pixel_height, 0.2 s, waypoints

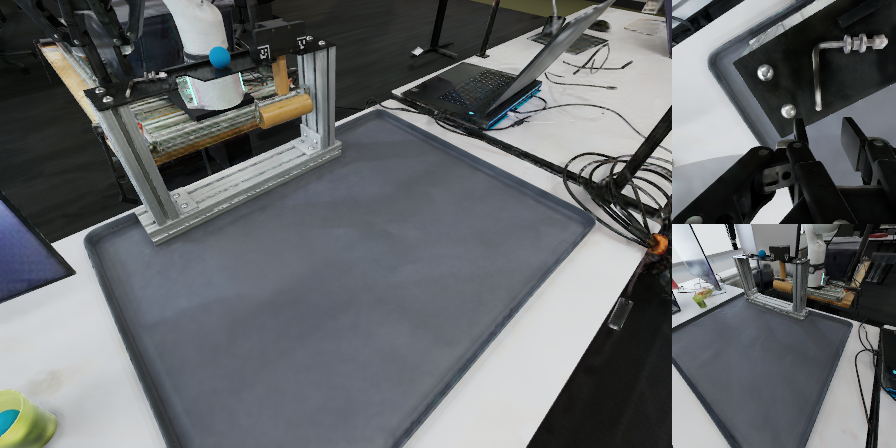R -293 169 449, -1 100 -5, 98 2 20, 31. Camera 487, 1 72 69, 100 -1 0

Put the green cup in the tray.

R110092302492517505508
